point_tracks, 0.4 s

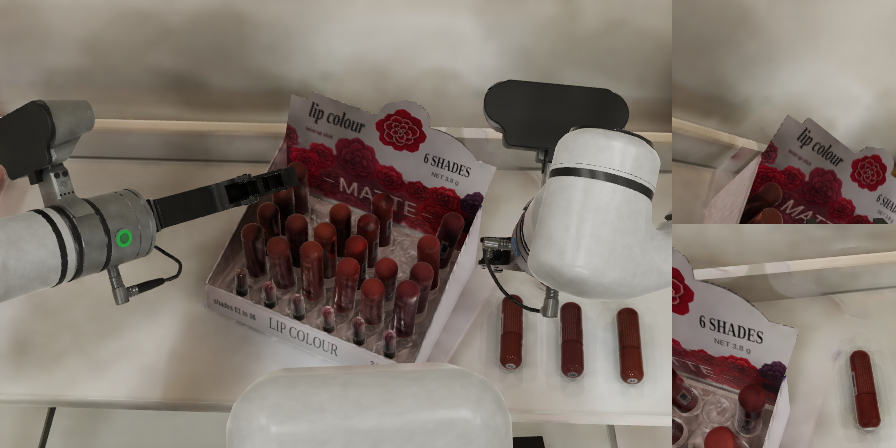R 171 37 825, 8 16 98, 99 10 -9, 41. L -62 -36 820, 67 -23 71, 69 -15 -71, 41. Camera 722, 0 -64 -77
0: (544.8, 246.5, 0.707)
1: (491.2, 261.0, 0.828)
2: (559.3, 267.9, 0.822)
10: (159.1, 214.1, 0.735)
11: (289.2, 177.5, 0.798)
12: (245.7, 190.0, 0.841)

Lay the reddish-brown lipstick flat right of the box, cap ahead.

done
